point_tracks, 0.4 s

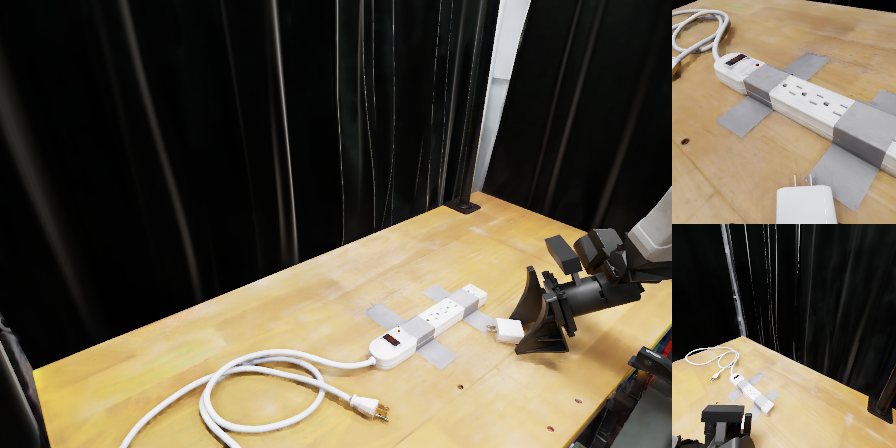R 318 197 765, -90 33 28, 16 -35 92, 72. Camera 543, 1 -88 -47
0: (590.4, 318.0, 0.732)
1: (524.0, 353.0, 0.722)
2: (511.9, 322.1, 0.807)

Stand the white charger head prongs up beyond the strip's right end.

0: (574.9, 288.2, 0.719)
1: (518.2, 342.4, 0.729)
2: (507.9, 308.5, 0.810)
